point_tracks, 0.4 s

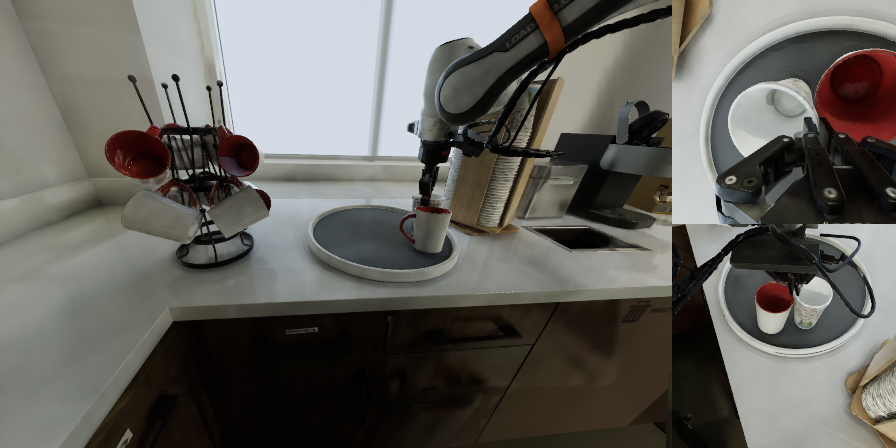R 252 -65 620, 7 83 55, -51 50 -70, 6. Camera 336, 3 -91 -42
0: (432.9, 158.2, 0.554)
1: (426.5, 198.8, 0.629)
2: (424.5, 202.7, 0.610)

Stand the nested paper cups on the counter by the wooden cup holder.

0: (431.8, 166.6, 0.547)
1: (427.0, 203.2, 0.632)
2: (424.5, 208.4, 0.615)
